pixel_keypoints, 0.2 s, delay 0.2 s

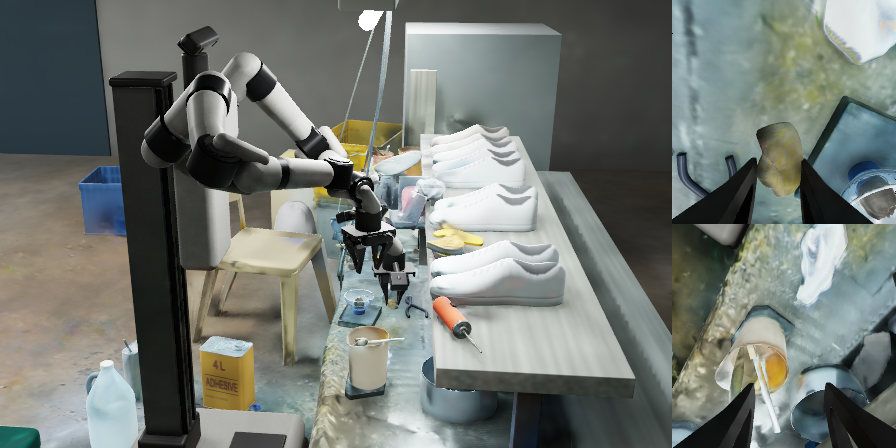R 69 93 1723, 0 94 34, 87 -16 46, 44. L 142 192 1968, -1 94 33, -100 1 -6, 26. Camera 928, 0 -94 -34

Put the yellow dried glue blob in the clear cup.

R532486500518568499545559501 L536512506529578507540577507
